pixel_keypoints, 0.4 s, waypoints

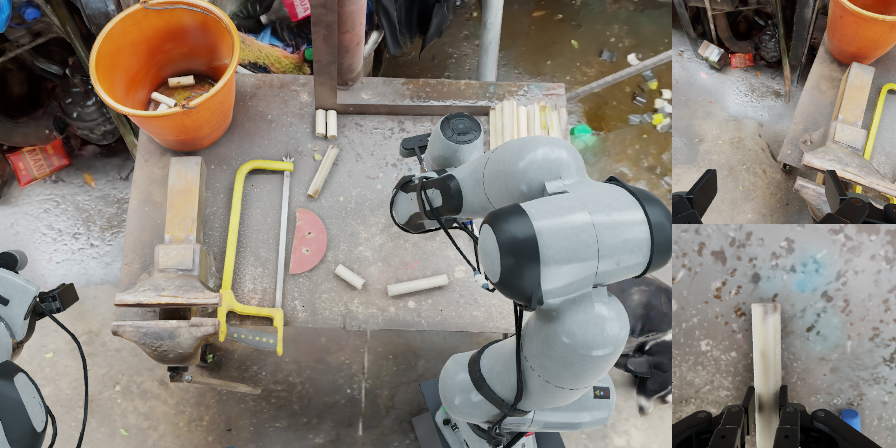R 201 -39 1435, -2 34 94, 97 -22 10, 23. L -449 113 993, -12 -14 98, 95 -31 7, 90. Camera 1372, 0 -32 -95

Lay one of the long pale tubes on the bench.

R599437504588470505596467503
